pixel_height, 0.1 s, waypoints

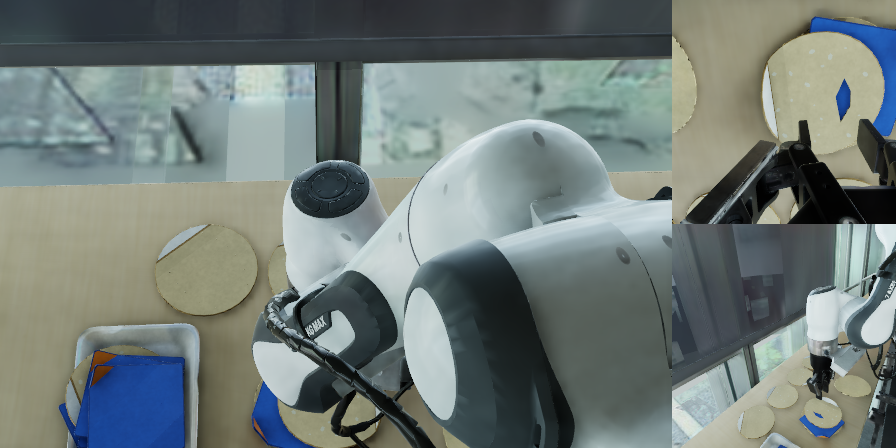R -4 1117 520, 0 100 -2, -100 0 9, 40. Camera 1211, 0 85 53, 100 0 0

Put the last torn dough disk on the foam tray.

R345362103502498500499
